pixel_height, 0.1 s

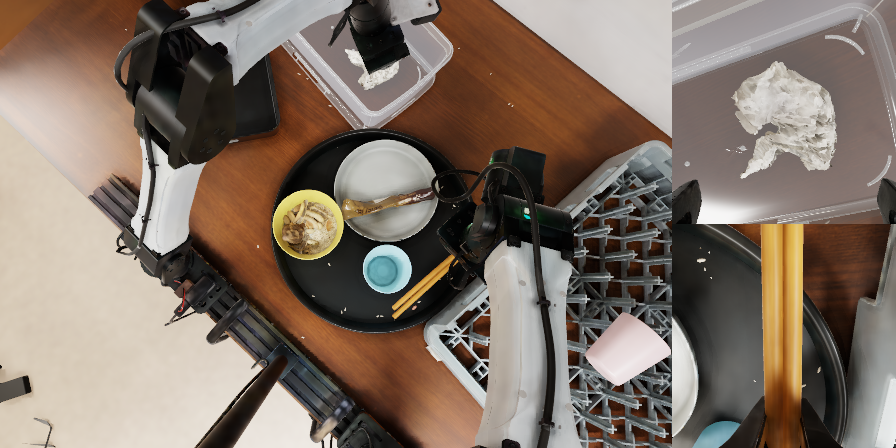R 198 670 66, 6 100 2, 65 -2 -76, 14. L 63 653 407, 18 96 20, 37 12 -92, 85. Camera 769, -1 99 15, 100 1 0

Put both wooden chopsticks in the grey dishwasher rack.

R524249161509500497493 L390056174501506499494
